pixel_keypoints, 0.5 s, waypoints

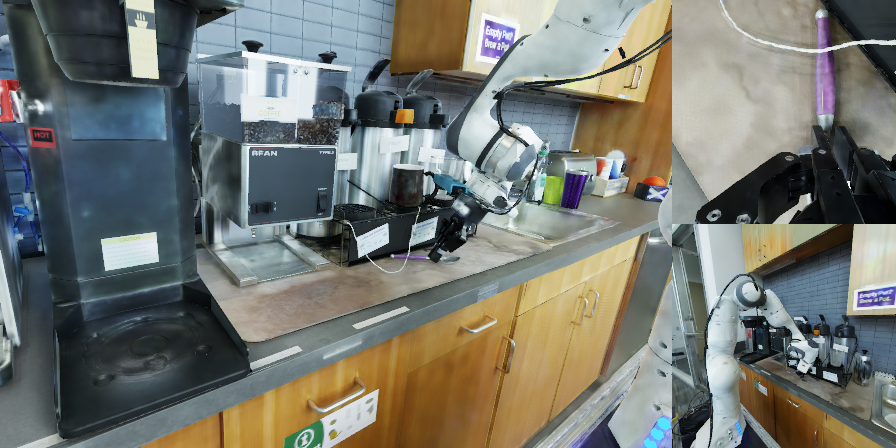R 240 77 925, -53 81 25, 1 -29 96, 12. Camera 345, 6 -96 -29

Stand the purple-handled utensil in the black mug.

R630482496601544501599540489
